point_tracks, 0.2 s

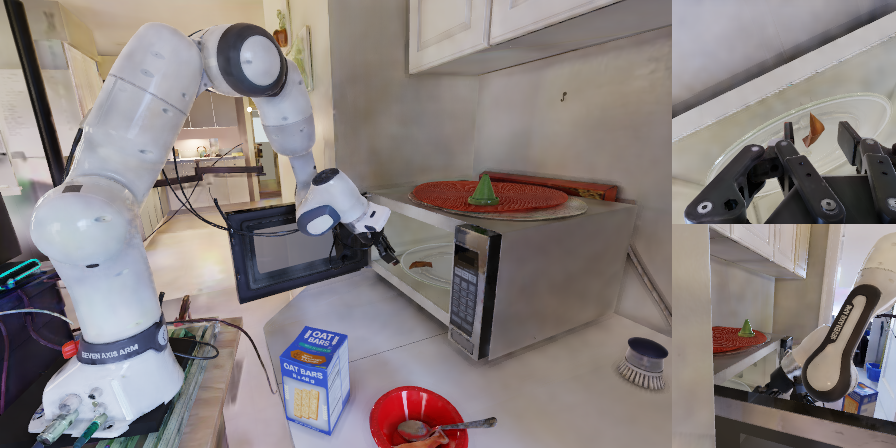R 171 97 924, 58 62 53, -13 -58 81, 44. Camera 491, -4 -96 -27
0: (372.7, 232.1, 0.860)
1: (396.4, 263.8, 0.898)
2: (390.4, 249.6, 0.950)

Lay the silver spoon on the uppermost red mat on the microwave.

0: (361.5, 227.6, 0.778)
1: (383.1, 267.1, 0.811)
2: (379.4, 251.7, 0.865)
